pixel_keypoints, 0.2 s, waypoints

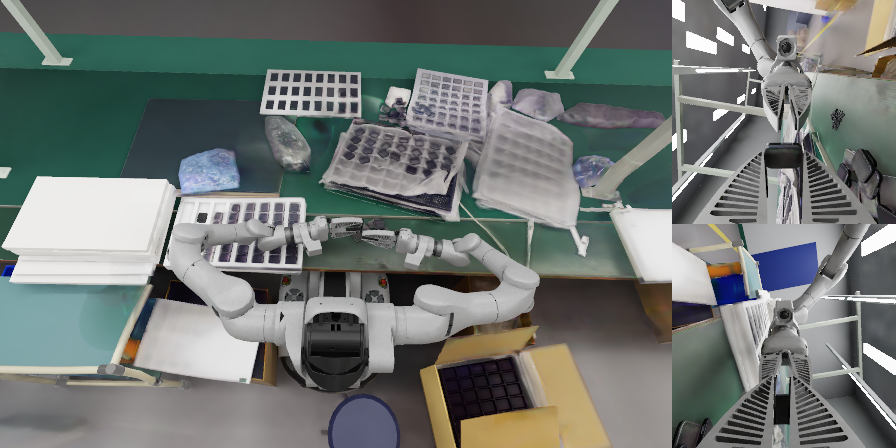R 109 43 1289, -98 -18 12, 2 -62 -79, 15. L 81 5 1312, 98 -13 11, -1 62 79, 42. Camera 1311, 1 -47 -88

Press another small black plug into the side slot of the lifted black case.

R564528498529525501531513494 L490509500521509497522495503
